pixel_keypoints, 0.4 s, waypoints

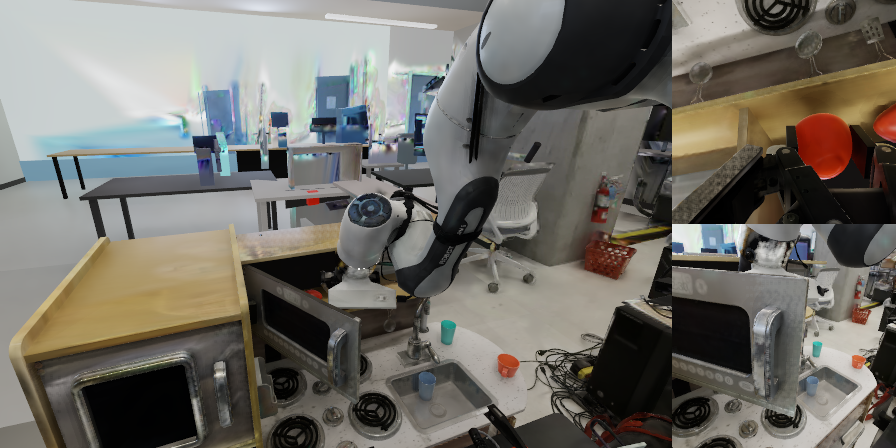R 25 170 803, -9 58 81, -99 -2 -10, 42. Camera 720, 0 -94 -33

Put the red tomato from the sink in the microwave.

R507573537508599536500599542
